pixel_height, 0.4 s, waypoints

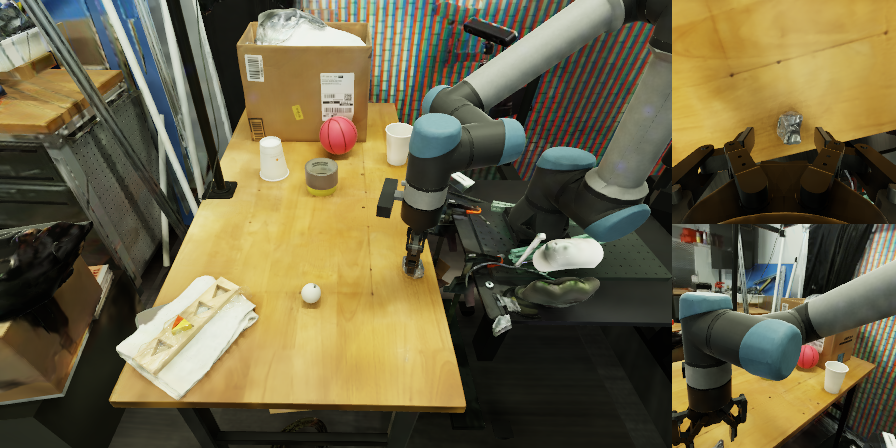R 160 566 537, 1 100 0, 27 -1 96, 68. Camera 627, 0 66 75, 100 0 0

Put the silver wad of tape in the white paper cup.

R413255063500500501499
